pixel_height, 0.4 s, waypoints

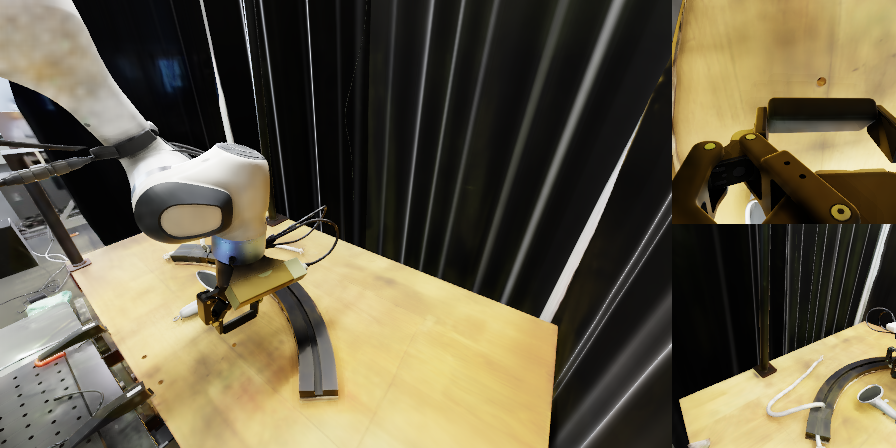R -209 425 377, -20 98 -4, -64 -16 -75, 73. Camera 480, -1 49 87, 100 3 0

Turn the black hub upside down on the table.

R242321046537504524460
